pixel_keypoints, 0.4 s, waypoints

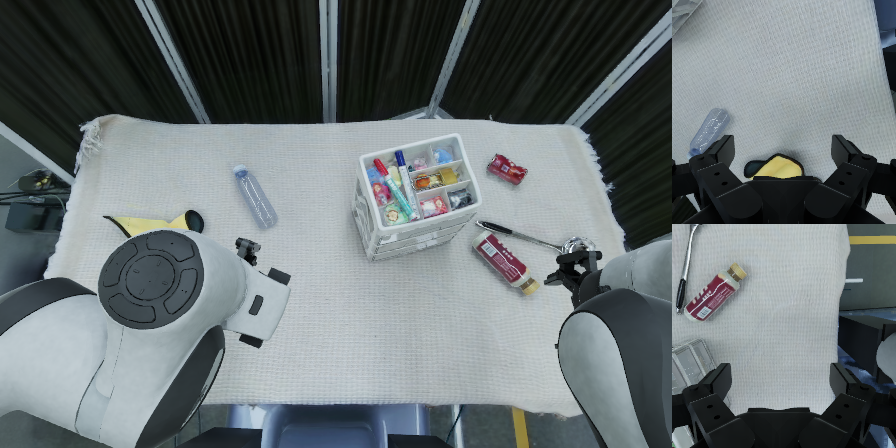R 325 131 528, 0 36 93, -4 93 -36, 85. L -156 103 572, -8 20 98, -37 90 -22, 85. Camera 852, 1 -37 -93

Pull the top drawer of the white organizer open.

R830608502754580502771689498 L447600581428631572466555562
